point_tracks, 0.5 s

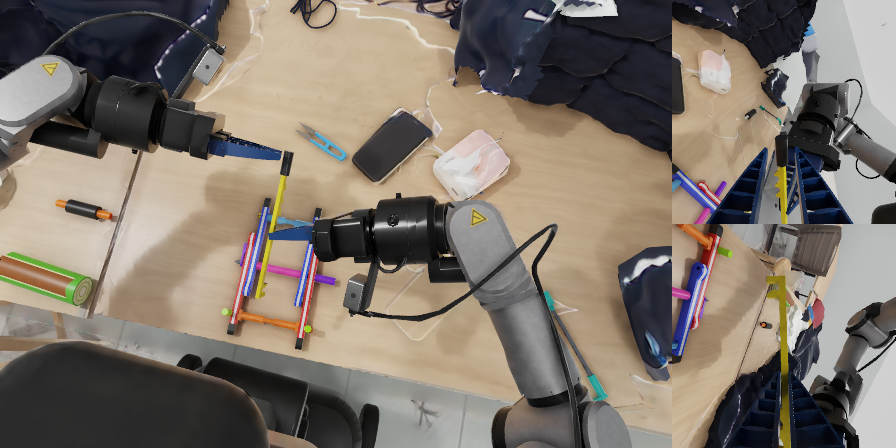R -83 15 693, -93 6 37, -36 13 -92, 7. L -90 -97 668, 97 22 15, 9 26 -96, 26. Camera 911, 0 -22 -98
0: (357.1, 229.6, 0.649)
1: (283.0, 233.1, 0.705)
2: (274.3, 235.8, 0.681)
10: (184.4, 133.6, 0.650)
11: (270.9, 156.6, 0.646)
12: (272.2, 152.7, 0.691)

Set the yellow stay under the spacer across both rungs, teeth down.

0: (357.2, 229.8, 0.649)
1: (282.0, 233.5, 0.702)
2: (275.5, 235.6, 0.684)
10: (192.9, 136.3, 0.652)
11: (279.2, 159.4, 0.648)
12: (279.9, 155.3, 0.693)
